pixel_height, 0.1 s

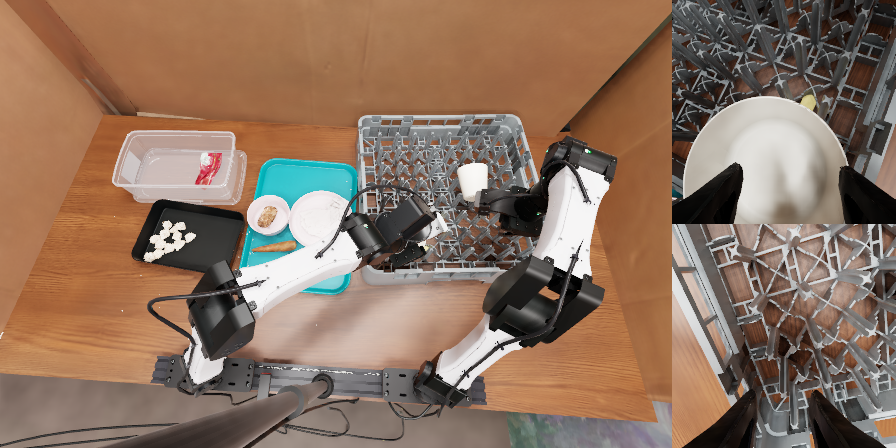R 388 682 289, -4 100 0, 26 1 97, 28. L 173 696 265, 50 80 32, 40 12 -91, 55. Camera 872, 0 92 40, 100 -1 0

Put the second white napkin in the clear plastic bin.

R504227190500500500499 L396226193501507498507
